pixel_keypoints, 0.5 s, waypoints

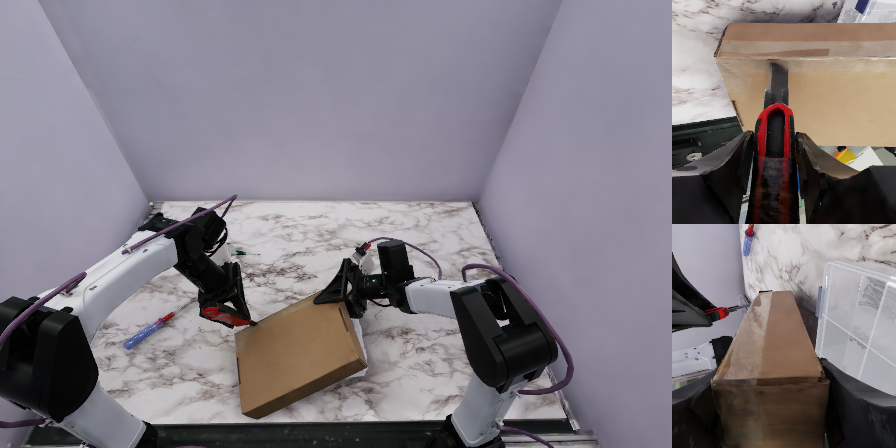R -22 188 797, -91 15 38, 39 59 70, 59. L -213 197 727, 37 65 66, 90 -44 -6, 32. Camera 816, 2 -70 -71

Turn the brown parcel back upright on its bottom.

R539614498488613521495624485 L366591491405631496397637494
